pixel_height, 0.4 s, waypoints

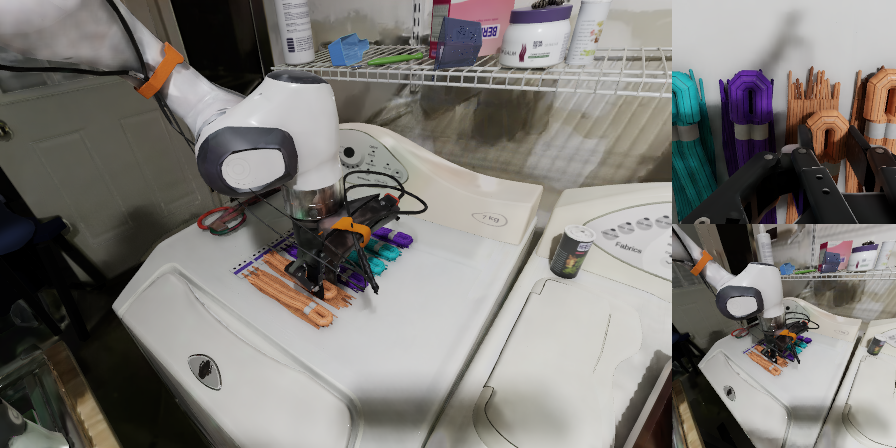R -53 418 417, -1 100 1, -66 0 -75, 30. Camera 446, -5 57 82, 100 8 0

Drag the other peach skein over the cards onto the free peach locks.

R340292024499500500470
